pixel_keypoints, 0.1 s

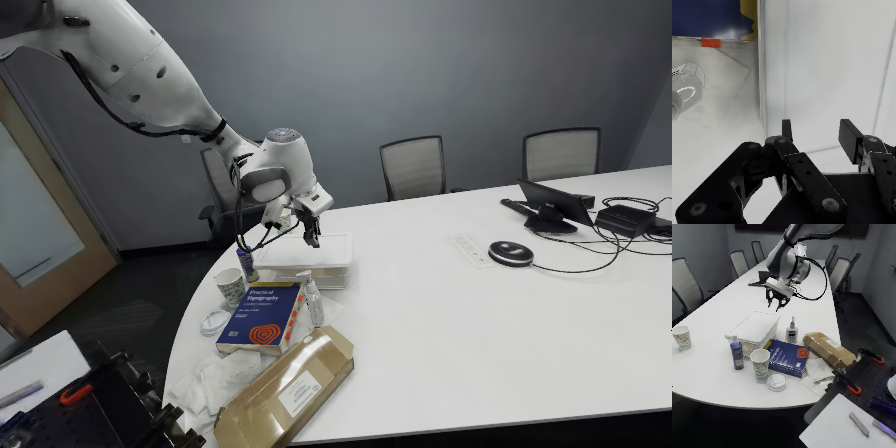R -60 46 757, 13 67 73, 3 -74 68, 46. Camera 587, -10 -88 -46

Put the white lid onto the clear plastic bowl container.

R469479484476537476479509488
